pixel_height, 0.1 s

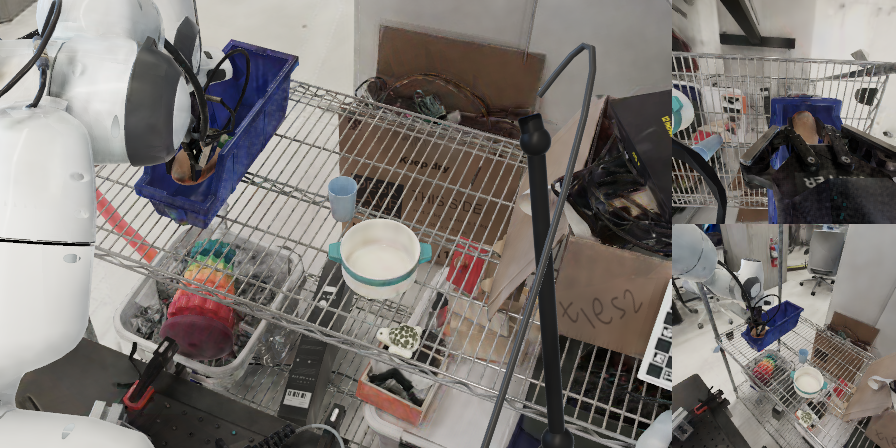R -253 972 1037, -3 100 -6, -94 0 35, 42. Camera 1079, 0 73 69, 100 1 0

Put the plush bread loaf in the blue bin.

R182172095500504500460
